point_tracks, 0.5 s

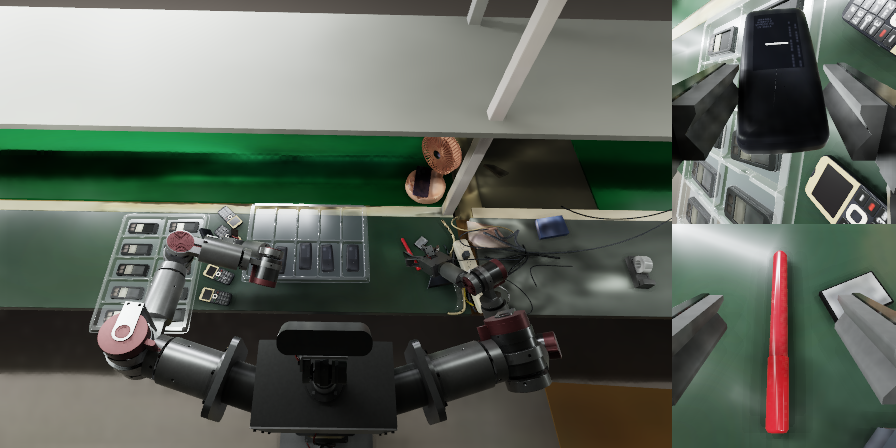R 287 99 1413, -27 -21 94, 92 -32 20, 61. L -435 61 1361, -72 -7 69, 66 24 71, 47. Camera 1319, 2 -50 -87
0: (430.9, 260.7, 1.300)
1: (404.5, 254.8, 1.405)
2: (424.1, 247.3, 1.421)
10: (230.9, 244.7, 1.278)
11: (221.0, 243.2, 1.385)
12: (204.1, 239.2, 1.337)

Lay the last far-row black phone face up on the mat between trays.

0: (430.9, 260.6, 1.300)
1: (404.3, 254.8, 1.405)
2: (424.3, 247.2, 1.421)
10: (231.0, 245.0, 1.279)
11: (216.4, 249.0, 1.373)
12: (209.1, 234.1, 1.349)
